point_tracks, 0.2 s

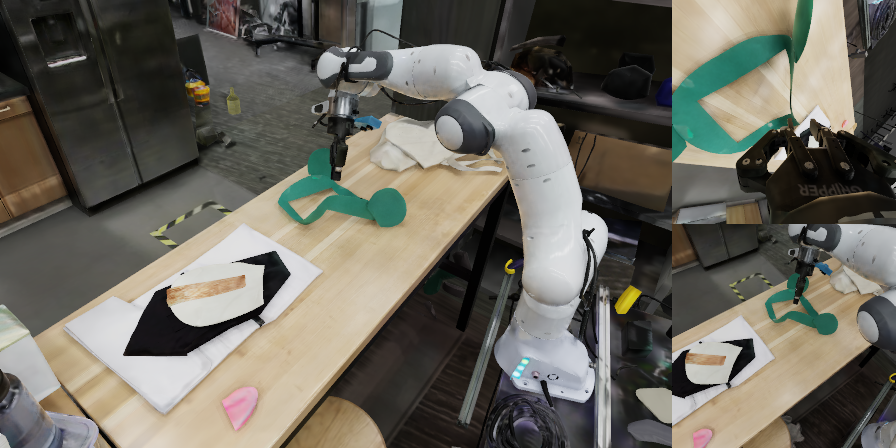R 0 -135 1253, -10 99 14, 18 15 -97, 35. Camera 838, 1 -78 -63
0: (340.0, 133.6, 1.237)
1: (334.1, 175.9, 1.280)
2: (337.7, 176.9, 1.226)

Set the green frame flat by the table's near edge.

0: (342.1, 134.1, 1.258)
1: (339.8, 175.7, 1.305)
2: (343.5, 176.8, 1.251)
